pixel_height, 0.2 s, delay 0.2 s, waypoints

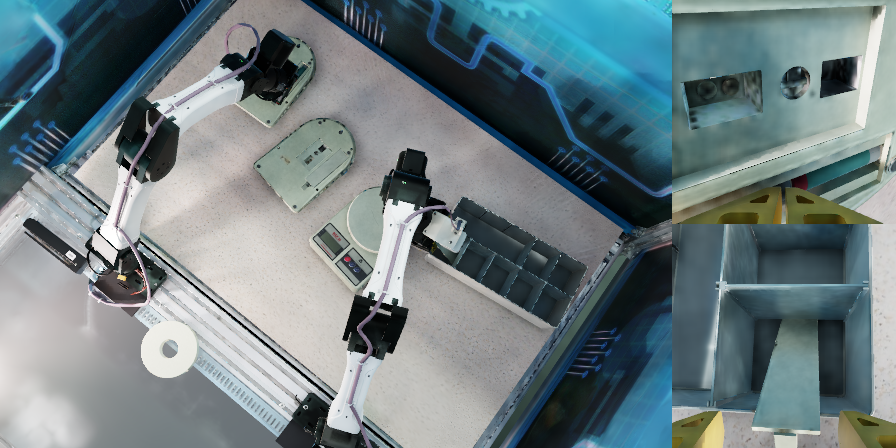R 215 1172 239, 54 82 -20, -48 10 -87, 41. L -110 1236 627, 31 87 38, 52 -49 70, 0. Camera 1281, 0 98 22, 100 0 0

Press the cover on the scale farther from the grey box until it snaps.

R437236097498500501501 L290080053498500505500
